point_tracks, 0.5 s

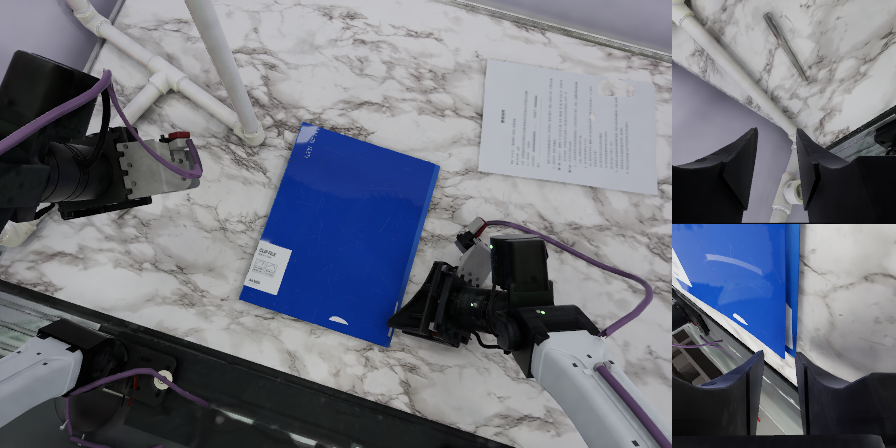R 102 145 701, -65 0 76, 69 41 60, 32. L -296 -56 596, 5 -9 99, 18 98 8, 36. Camera 748, 0 -24 -97
0: (475.4, 336.5, 0.610)
1: (393.8, 316.7, 0.685)
2: (414.8, 326.6, 0.716)
10: (37.0, 179.0, 0.476)
11: (106.1, 201.4, 0.598)
12: (96.3, 157.3, 0.594)

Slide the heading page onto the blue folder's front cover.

0: (530.9, 310.6, 0.585)
1: (440.9, 307.1, 0.663)
2: (463.7, 308.3, 0.694)
10: (78.0, 140.5, 0.536)
11: (133.2, 181.5, 0.653)
12: (114.8, 151.3, 0.658)
